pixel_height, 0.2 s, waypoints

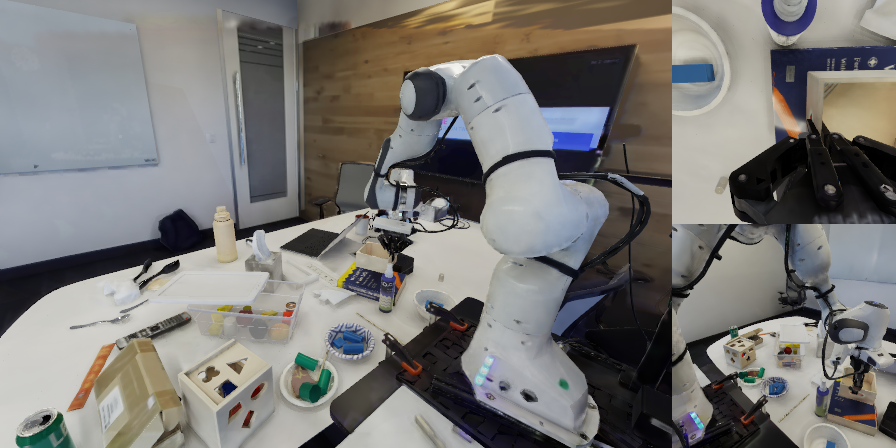R 236 501 1026, -1 100 -1, -89 0 46, 6. Camera 658, 1 34 94, 100 -3 0

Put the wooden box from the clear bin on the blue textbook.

R390258151501497501494
